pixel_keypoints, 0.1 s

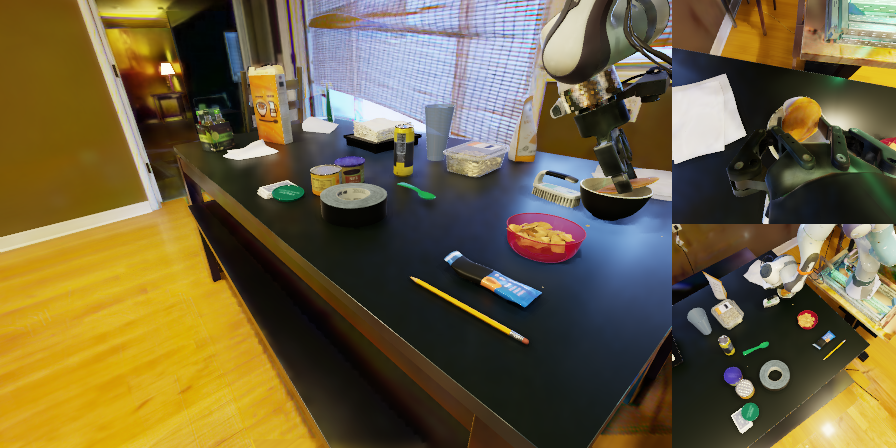R 567 -79 631, 44 90 7, -69 38 -62, 65. Camera 330, -7 -89 -45

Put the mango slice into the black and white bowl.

R763358508787437488783447528
